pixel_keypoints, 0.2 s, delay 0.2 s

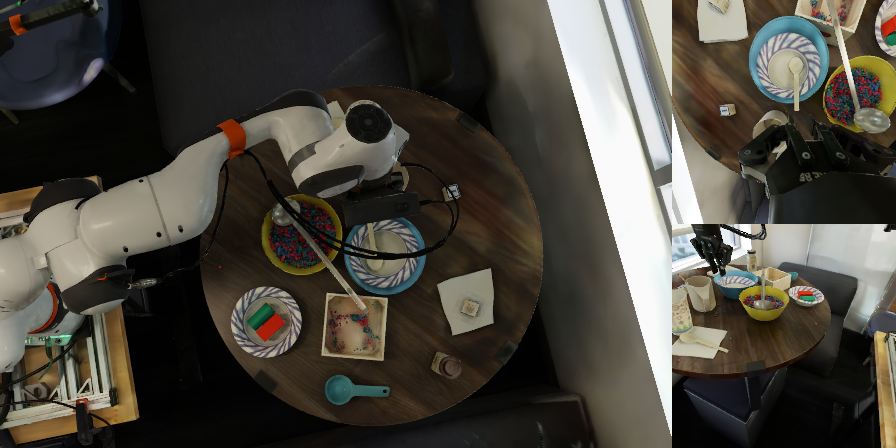R 68 -53 1231, 6 28 96, -99 17 1, 28. Camera 1347, 0 -14 -99

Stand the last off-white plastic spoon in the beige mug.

R531432500545462500519468499
